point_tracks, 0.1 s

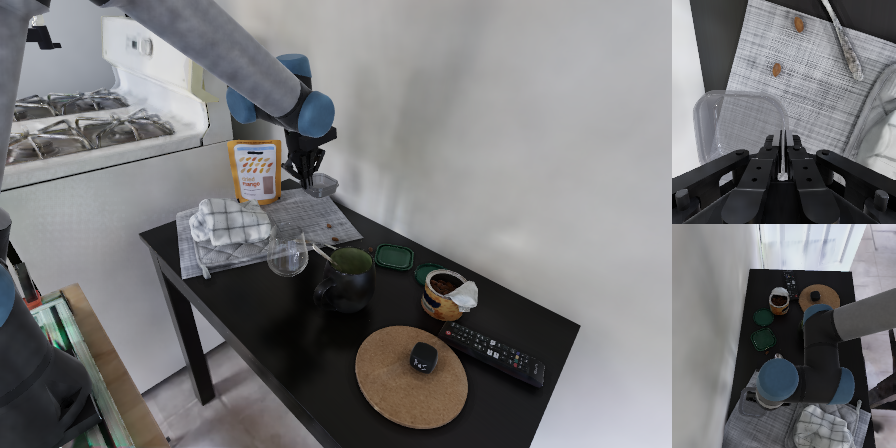R -77 -109 888, 5 78 62, -73 46 -51, 3. Camera 515, 5 -84 -54
0: (301.4, 139.6, 0.814)
1: (310.1, 180.8, 0.894)
2: (303.4, 184.2, 0.883)

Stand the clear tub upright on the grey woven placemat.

0: (294.5, 151.6, 0.851)
1: (303.1, 190.7, 0.930)
2: (297.3, 193.6, 0.919)
